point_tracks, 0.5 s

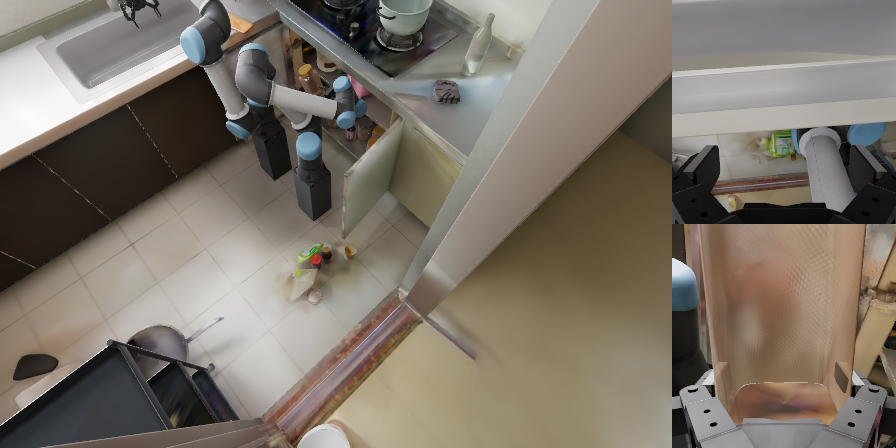R -95 -637 1779, -71 -44 56, 62 -76 20, 69. L -783 -849 1532, 34 67 66, 77 -60 22, 85. Camera 1486, 0 -45 -89
0: (333.8, 99.8, 1.712)
1: (310.8, 100.0, 1.770)
2: (322.2, 87.5, 1.787)
10: (129.8, -8.7, 1.453)
11: (160.9, 16.6, 1.544)
12: (138.9, 28.4, 1.521)

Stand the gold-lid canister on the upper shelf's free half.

0: (341.1, 109.1, 1.767)
1: (325.9, 98.5, 1.829)
2: (334.3, 94.2, 1.834)
10: (129.8, -8.8, 1.453)
11: (160.9, 16.5, 1.543)
12: (138.9, 28.4, 1.520)
